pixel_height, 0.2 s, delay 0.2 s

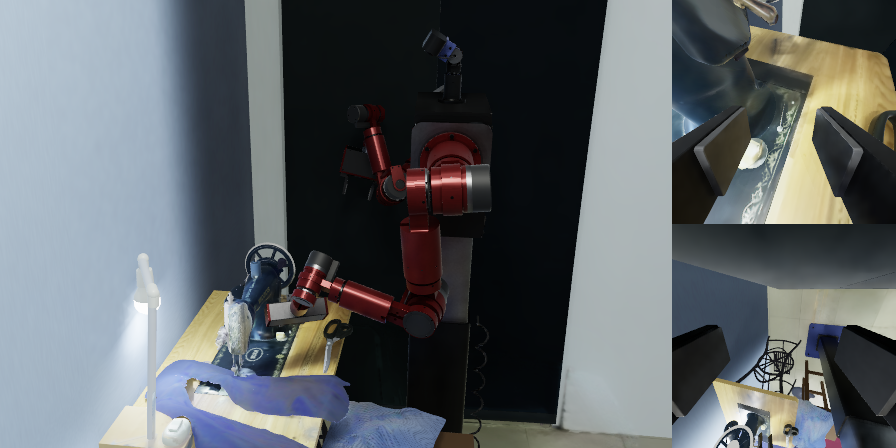R 72 718 2272, -22 97 4, 97 22 -10, 78. L -117 880 1674, -16 61 78, 98 -2 22, 46. Camera 932, 0 34 94, 100 0 0

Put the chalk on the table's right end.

L281325047513483501499
